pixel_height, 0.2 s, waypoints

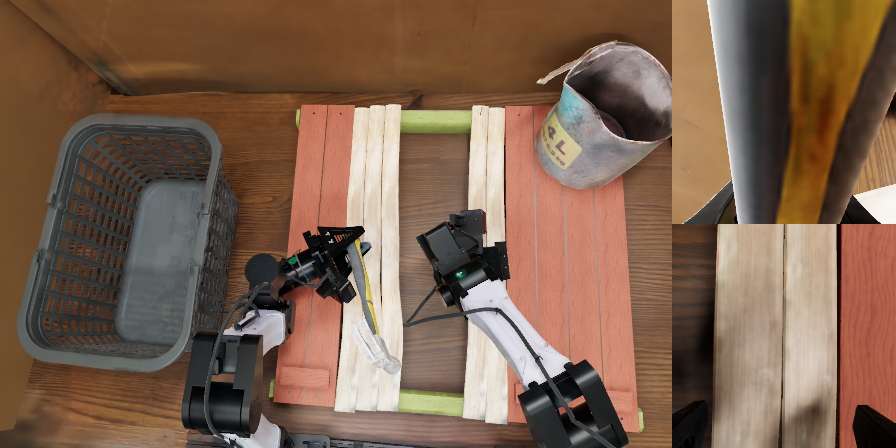R 149 1055 220, 36 83 42, 93 -37 -6, 69. L -77 959 232, 90 1 43, 21 86 -47, 38. Camera 1128, -12 96 26, 99 13 0

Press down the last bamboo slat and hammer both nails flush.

R480242094495501510474 L360240170500499500462
